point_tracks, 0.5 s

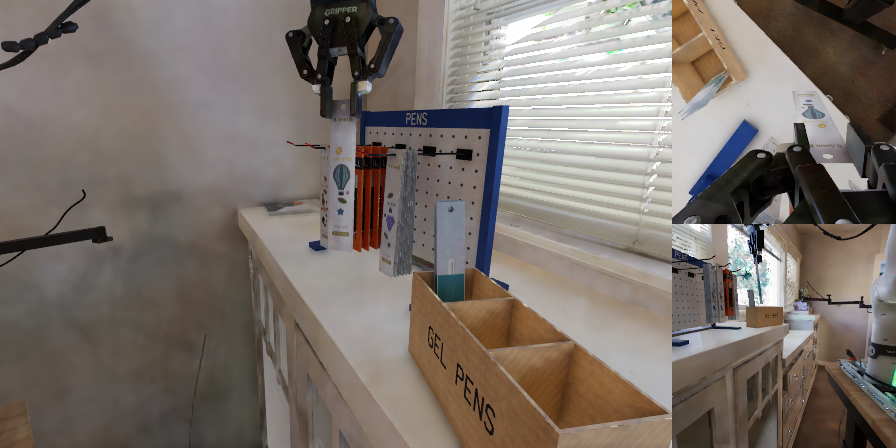R 6 -137 428, -2 99 13, -93 -7 37, 33. Camera 272, 0 -96 -27
0: (343.1, -2.2, 0.413)
1: (362.4, 106.0, 0.419)
2: (320.4, 108.3, 0.438)

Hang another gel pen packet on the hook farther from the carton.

0: (297.5, 34.0, 0.469)
1: (309.0, 129.9, 0.481)
2: (288.5, 130.6, 0.505)
